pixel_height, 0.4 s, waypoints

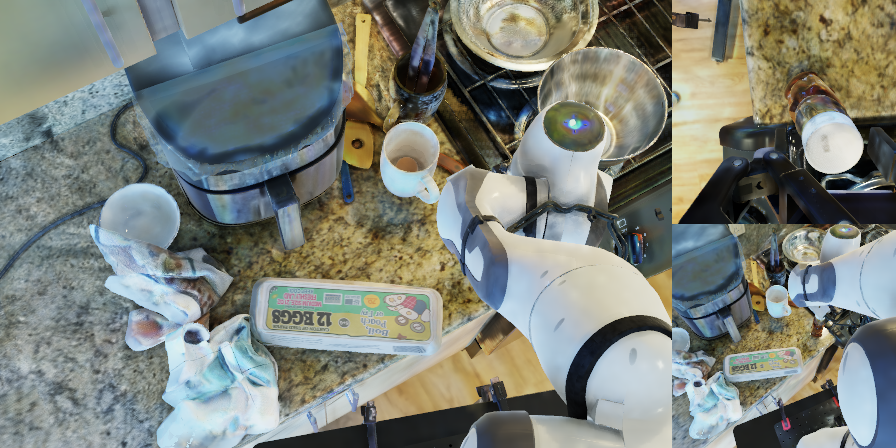R 257 1167 393, 0 100 0, -40 0 92, 62. Camera 1284, 0 95 32, 100 0 0

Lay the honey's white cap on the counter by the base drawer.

R511225119500499500499
